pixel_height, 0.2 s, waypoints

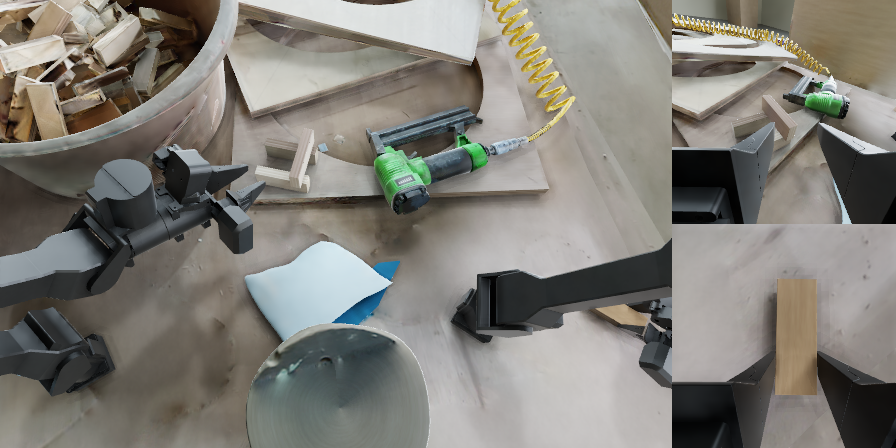R 489 695 130, -34 91 23, 55 -1 84, 31. L -117 566 311, 73 30 61, 67 -16 -72, 39. Camera 715, 2 92 39, 100 -2 0

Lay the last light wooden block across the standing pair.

R633319027500500500491 L251178149500502501499
